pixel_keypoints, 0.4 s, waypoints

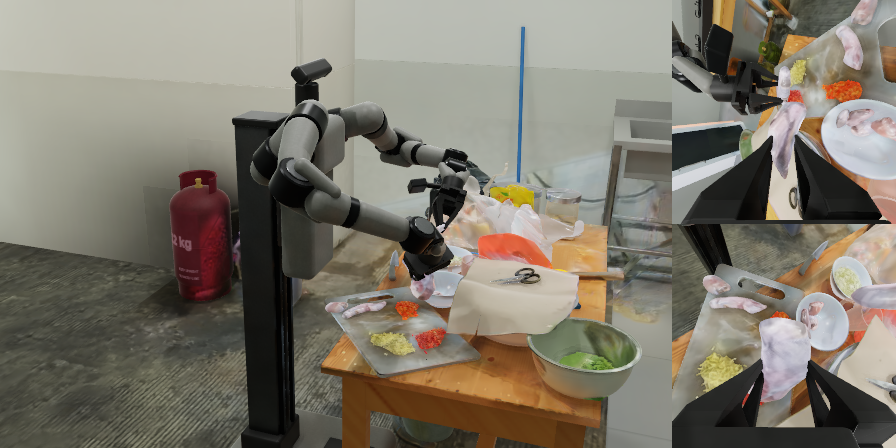R 207 118 1749, -9 52 85, 85 -40 34, 47. L 267 6 1816, -27 86 -44, -14 41 90, 23. Base. Camera 865, 0 -94 -34

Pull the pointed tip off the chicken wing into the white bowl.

R593549480569601472592599469 L620452516612517516621511522 B500500500
